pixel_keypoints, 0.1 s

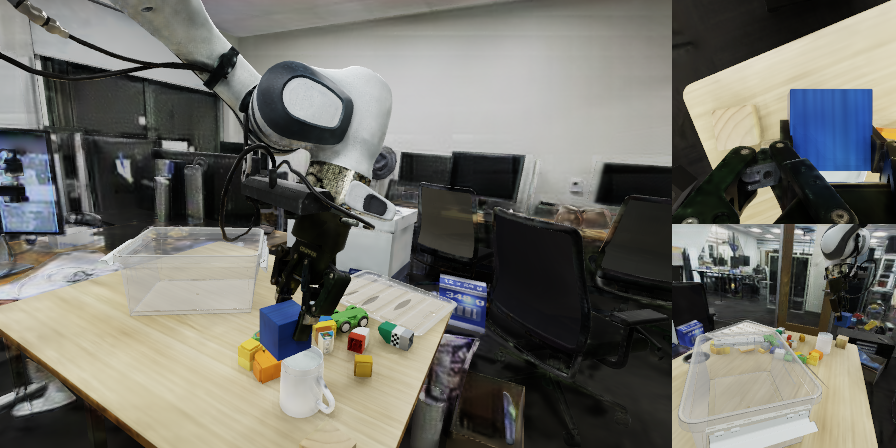R -62 135 439, -32 95 0, -63 -21 75, 52. Camera 412, 6 -97 -24

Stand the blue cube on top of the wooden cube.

R503558465481696504467678435
